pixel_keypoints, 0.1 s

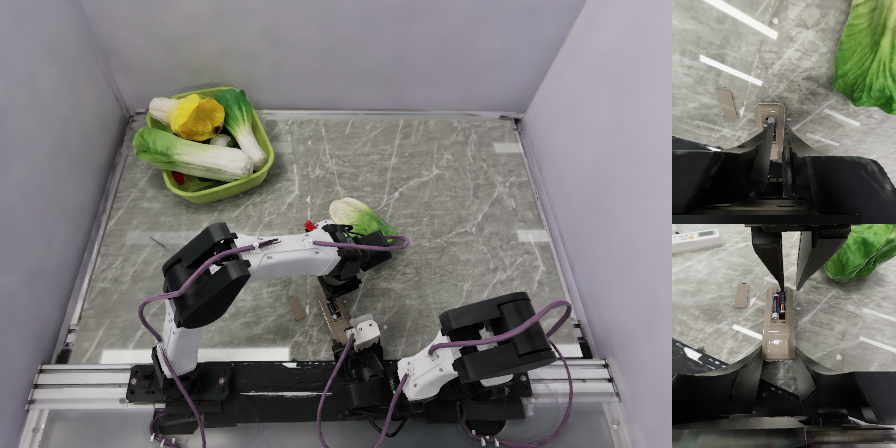R 23 247 962, -39 -59 71, 92 -33 23, 49. L -2 145 984, -15 21 97, 91 -36 22, 21. Camera 969, 3 -51 -86

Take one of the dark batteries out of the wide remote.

R535740500498678501523663499 L505597509501597507488606508
